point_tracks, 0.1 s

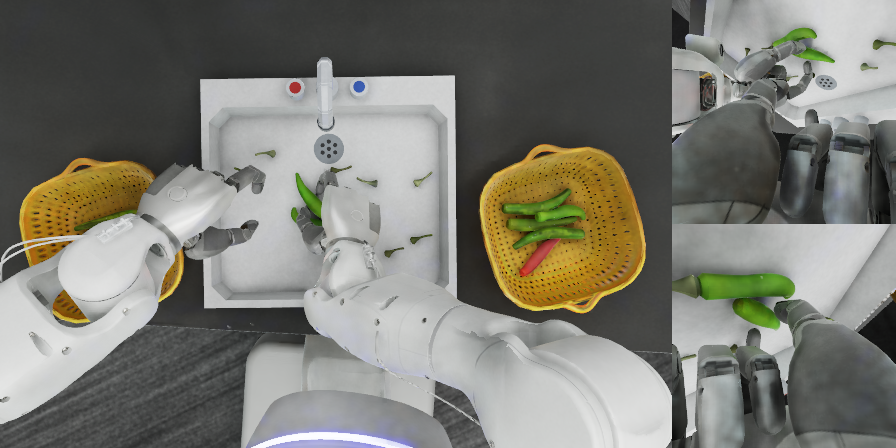R -37 -35 828, -39 -15 91, -59 80 -12, 30, tips -46 -75 197, -45 -112 195, -24 -75 101, -4 -76 95, 16 -83 86. L -114 -23 701, 38 2 93, 11 -99 -2, 36, tips -47 71 200, -45 114 199, -21 73 101, -1 75 98, 17 80 87. Camera 856, -1 2 -100
0: (342.7, 211.7, 0.719)
1: (322.2, 189.9, 0.831)
2: (303.9, 214.5, 0.825)
3: (-0.046, -0.075, 0.197)
4: (-0.045, -0.112, 0.195)
5: (-0.024, -0.075, 0.101)
6: (-0.004, -0.076, 0.095)
7: (0.016, -0.083, 0.086)
10: (196.4, 201.6, 0.590)
11: (254.0, 186.6, 0.700)
12: (249.8, 227.3, 0.701)
13: (-0.047, 0.071, 0.200)
14: (-0.045, 0.114, 0.199)
15: (-0.021, 0.073, 0.101)
16: (-0.001, 0.075, 0.098)
17: (0.017, 0.080, 0.087)

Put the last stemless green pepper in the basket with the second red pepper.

0: (342.1, 212.0, 0.722)
1: (321.4, 190.7, 0.834)
2: (303.7, 214.7, 0.829)
10: (196.7, 201.5, 0.589)
11: (254.2, 185.7, 0.700)
12: (249.9, 227.9, 0.701)
